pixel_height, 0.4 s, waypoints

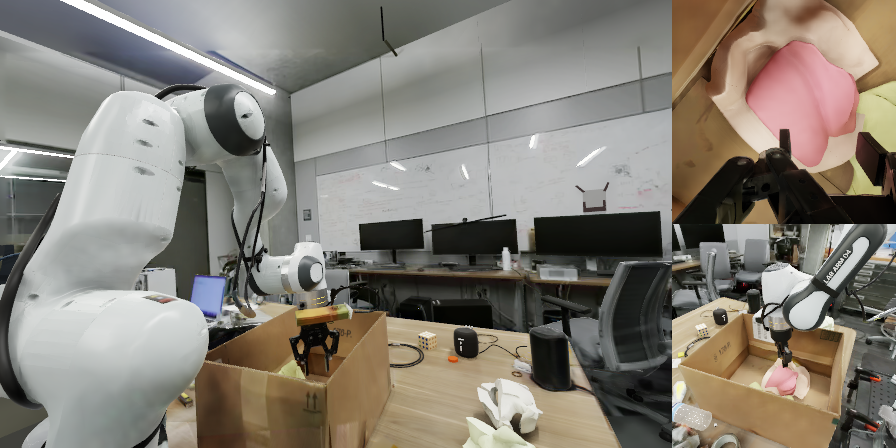R -76 374 765, 4 100 -6, -95 2 -32, 50. Camera 538, 0 -3 100, 100 6 0

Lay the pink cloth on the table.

R317375143500504501500
